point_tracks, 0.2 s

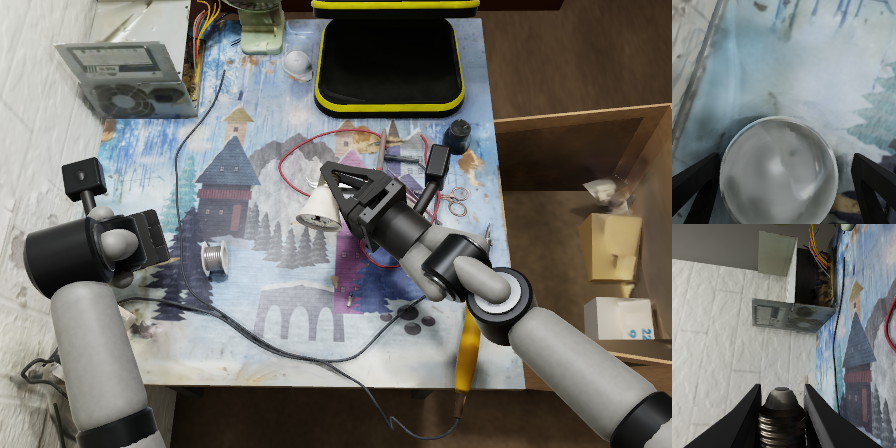R -4 -58 665, -72 -61 34, 15 34 93, 25. L -285 30 742, -16 -1 99, 95 -29 15, 77. Camera 711, -2 -41 -91
0: (408.1, 237.0, 0.625)
1: (329.5, 167.5, 0.645)
2: (335.3, 183.1, 0.686)
10: (100.5, 251.6, 0.624)
11: (159.9, 235.5, 0.749)
12: (87.5, 257.0, 0.735)

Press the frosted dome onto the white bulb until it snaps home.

0: (408.0, 237.1, 0.625)
1: (331.2, 172.0, 0.656)
2: (333.8, 179.0, 0.675)
10: (100.3, 254.1, 0.627)
11: (159.8, 238.0, 0.753)
12: (87.3, 259.4, 0.738)
